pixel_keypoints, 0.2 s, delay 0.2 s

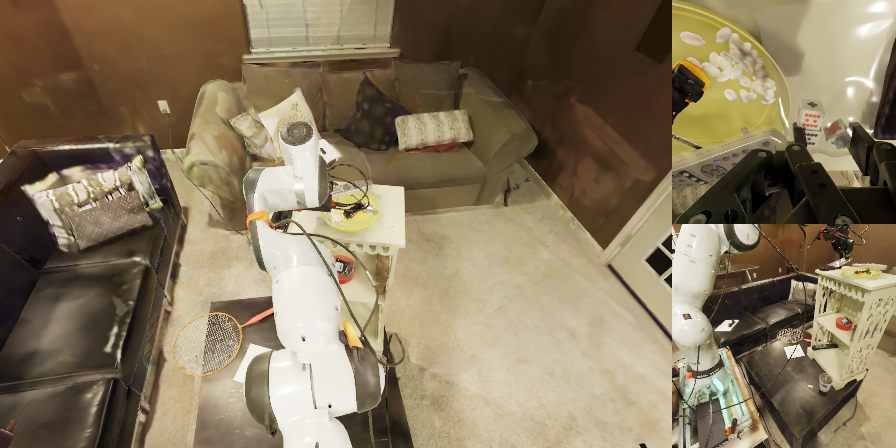R -73 -81 1070, 3 31 95, -100 -8 5, 37. Camera 1512, 1 -70 -71

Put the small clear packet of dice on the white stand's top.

R467428506473454507467453505
